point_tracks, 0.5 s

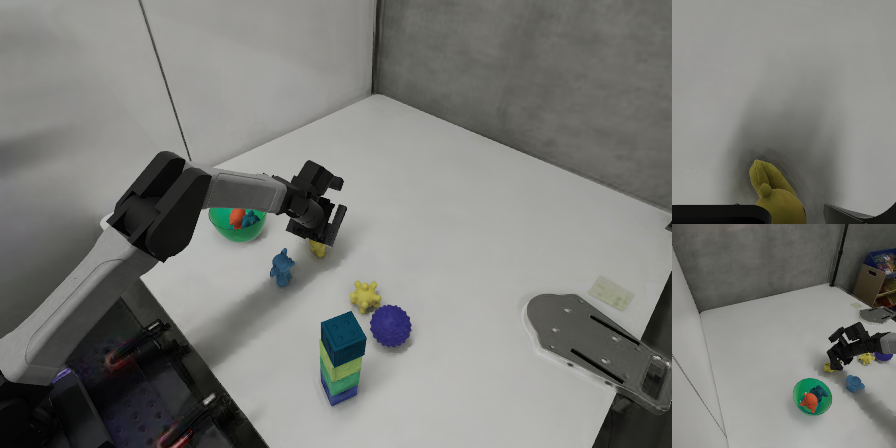R -46 42 926, 26 21 94, 90 30 -31, 73. Camera 721, 0 -73 -69
0: (300.9, 231.6, 0.812)
1: (301.5, 235.0, 0.940)
2: (334.4, 246.6, 0.911)

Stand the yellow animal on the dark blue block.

0: (300.9, 231.7, 0.812)
1: (314.1, 239.6, 0.929)
2: (321.2, 242.1, 0.922)
